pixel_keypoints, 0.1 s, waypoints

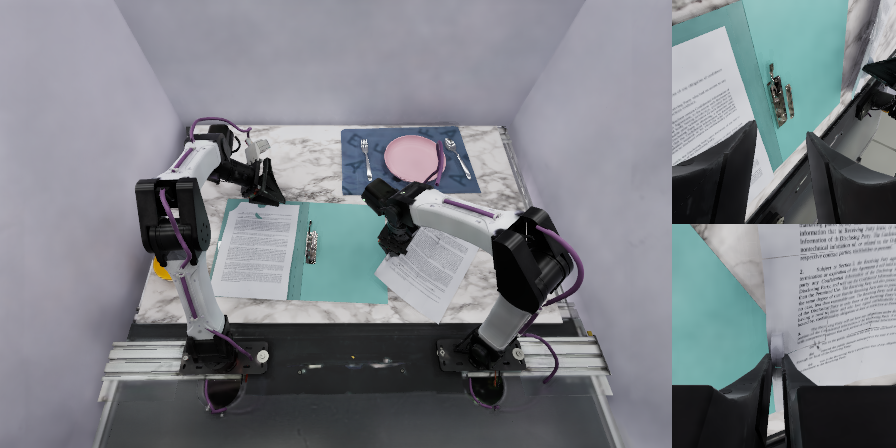R 149 71 865, 17 30 94, 80 51 -31, 8. L -160 -66 883, 75 25 62, 67 -22 -71, 39. Camera 852, 0 -49 -87

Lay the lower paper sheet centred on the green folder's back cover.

R538527476533543478540546484 L401444499449459495436469502
